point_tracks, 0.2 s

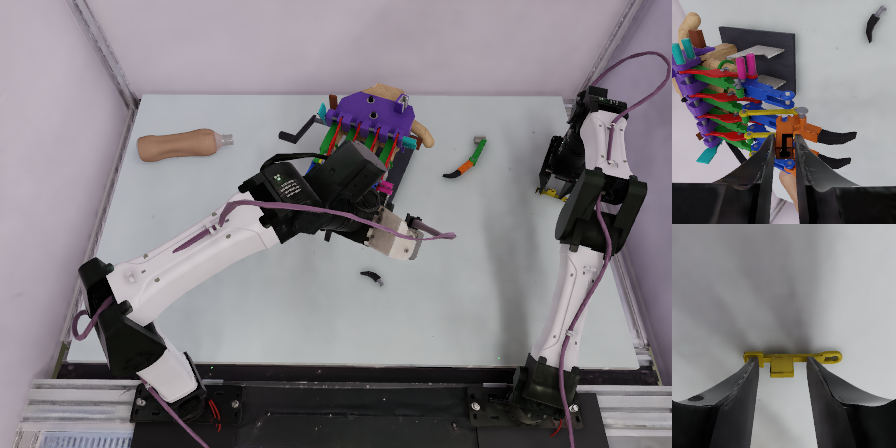R 495 -80 1130, 8 39 92, 91 35 -23, 37. L 32 -26 813, 47 5 88, -33 93 12, 13. Camera 958, -1 -51 -86
0: (571.4, 162.4, 1.020)
1: (540.2, 184.7, 1.137)
2: (565.6, 193.1, 1.123)
10: (319.3, 201.5, 0.707)
11: (352.3, 217.7, 0.815)
12: (359.2, 198.6, 0.810)

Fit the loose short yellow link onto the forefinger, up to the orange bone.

0: (572.0, 161.5, 1.017)
1: (540.8, 183.7, 1.134)
2: (565.9, 192.0, 1.121)
10: (319.3, 201.6, 0.707)
11: (353.5, 214.0, 0.814)
12: (357.7, 202.6, 0.811)
